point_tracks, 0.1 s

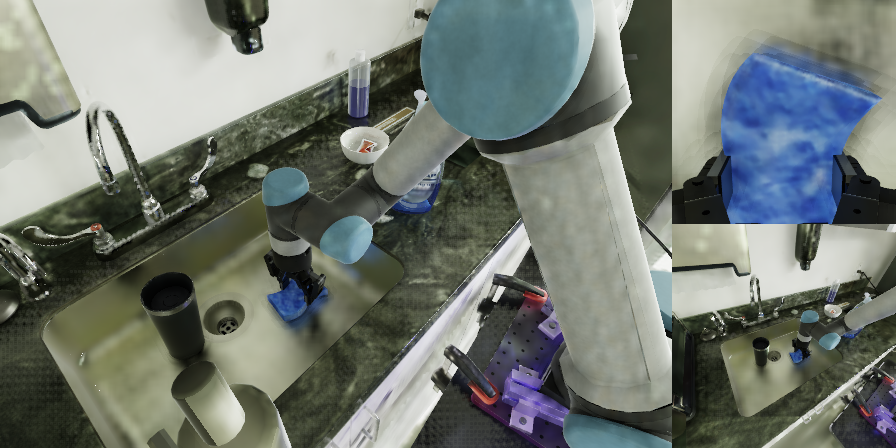R -83 145 856, 0 72 69, 85 36 -39, 51. Camera 576, -1 -72 -69
0: (292.6, 254.2, 0.773)
1: (283.6, 285.1, 0.869)
2: (310.8, 299.5, 0.842)

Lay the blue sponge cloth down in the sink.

0: (292.6, 254.5, 0.773)
1: (279.0, 283.0, 0.874)
2: (315.6, 302.0, 0.838)
